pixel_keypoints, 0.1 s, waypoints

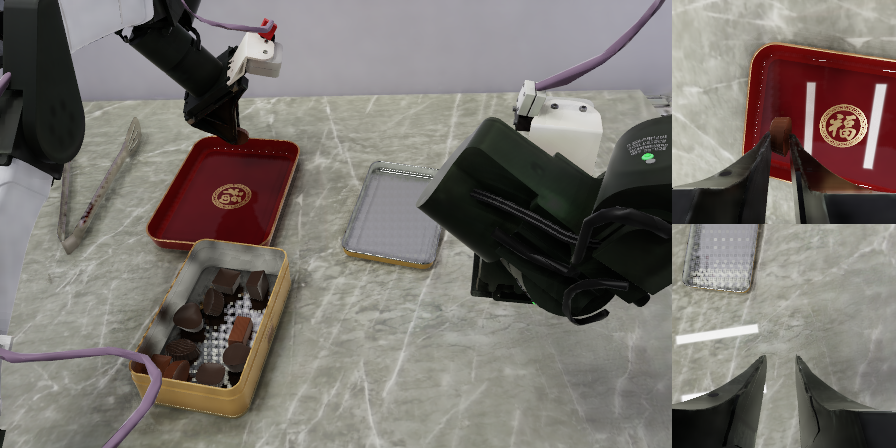R 159 36 512, 14 -12 98, 99 8 -13, 27. L -145 -137 802, 59 46 66, 4 80 -60, 19. Camera 516, -2 -73 -68

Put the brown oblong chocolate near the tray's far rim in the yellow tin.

R699605500648553499695559500 L325263368396369387399342384
